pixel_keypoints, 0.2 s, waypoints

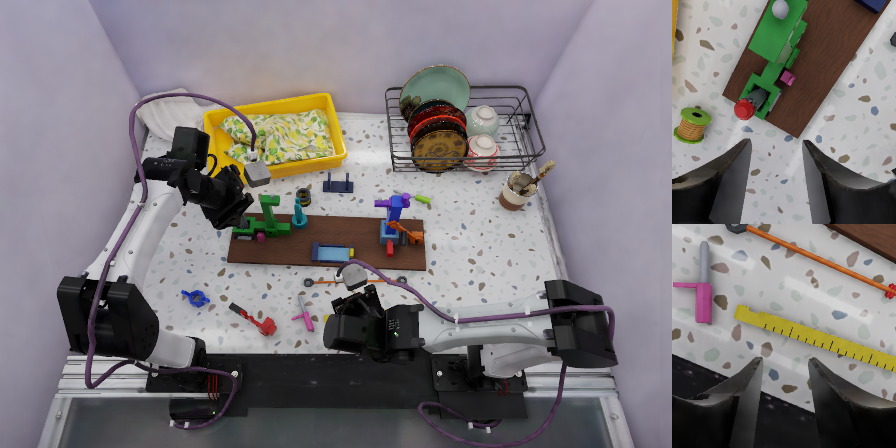R 40 196 897, -27 -22 94, 91 -37 17, 36. L -224 -25 921, 42 14 90, 48 81 -35, 42. Camera 966, 1 -49 -87

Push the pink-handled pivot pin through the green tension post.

R497712532468666522495651523 L356428513401481491401440500
